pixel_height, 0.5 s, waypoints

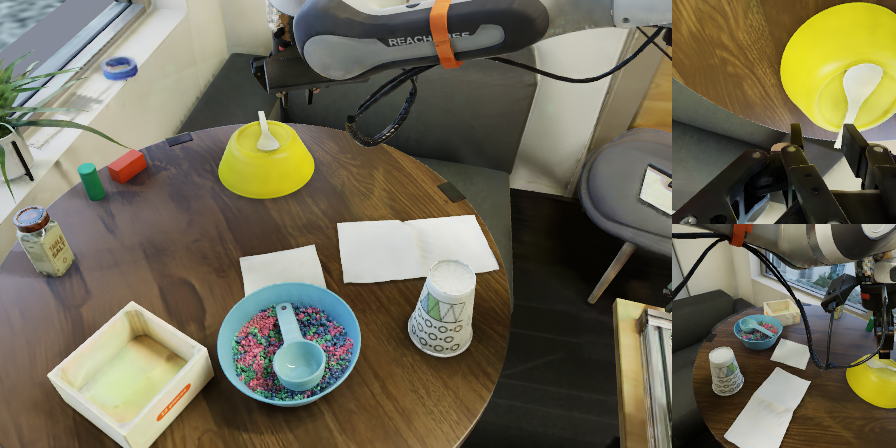R -62 484 773, -8 93 36, -98 0 -21, 34. Camera 651, 0 71 71, 100 0 0

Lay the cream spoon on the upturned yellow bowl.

done
